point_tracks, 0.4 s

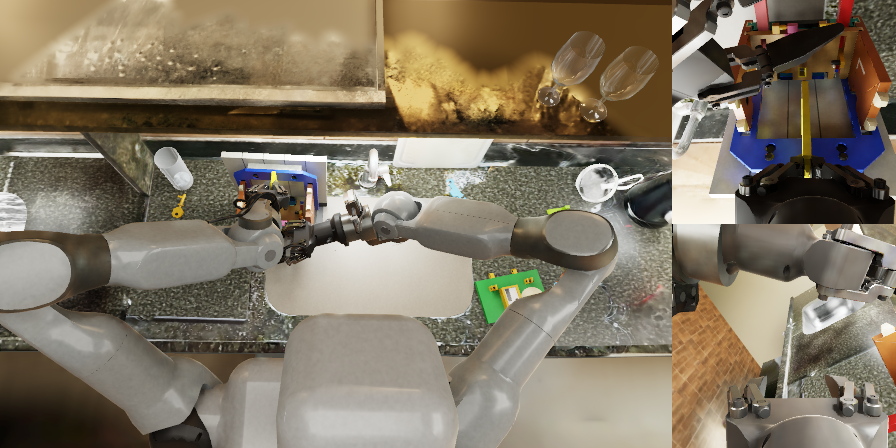R -163 58 1013, -95 26 15, -6 -65 76, 69. L -143 -95 1043, 0 -42 91, -100 -5 -2, 8. Camera 1217, 1 -33 -94
0: (313.5, 236.0, 0.995)
1: (261.1, 264.4, 0.979)
2: (263.5, 236.7, 1.046)
10: (265.9, 202.4, 0.934)
11: (267.3, 182.1, 1.043)
12: (279.5, 182.7, 1.043)

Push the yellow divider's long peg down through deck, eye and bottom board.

0: (313.4, 235.8, 0.995)
1: (261.0, 264.4, 0.979)
2: (263.4, 236.5, 1.046)
10: (266.1, 204.5, 0.946)
11: (269.8, 183.8, 1.054)
12: (278.5, 184.2, 1.055)
